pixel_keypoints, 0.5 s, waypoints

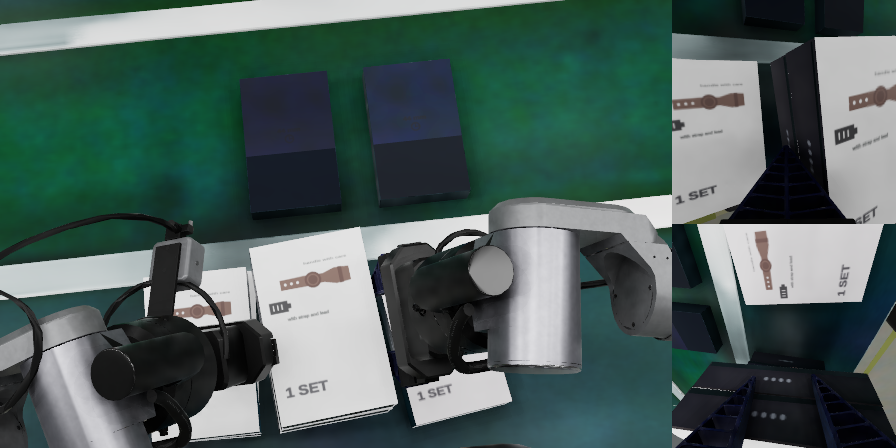R 42 100 930, -29 18 94, 18 98 -13, 58. L -78 120 923, 36 -5 93, 92 -17 -36, 0. Camera 1079, 0 -27 -96

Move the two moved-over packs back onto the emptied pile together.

R640628518578593514594699515 L428714518488676516470680516
